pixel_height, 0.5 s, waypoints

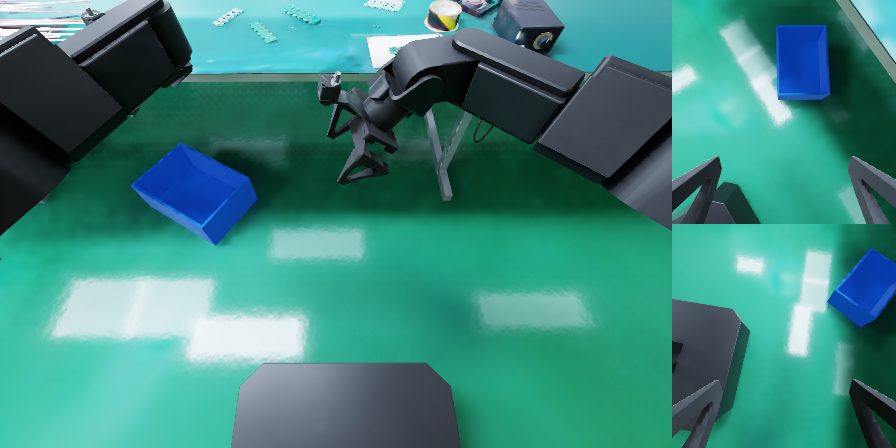R 5 375 349, -61 78 -10, -17 -1 98, 100. L -355 376 501, -42 87 27, 54 0 84, 99. Base. Camera 460, 0 87 50, 100 0 0

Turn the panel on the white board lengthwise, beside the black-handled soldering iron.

R343156083500499497500 L152096083500501500500 B500500501
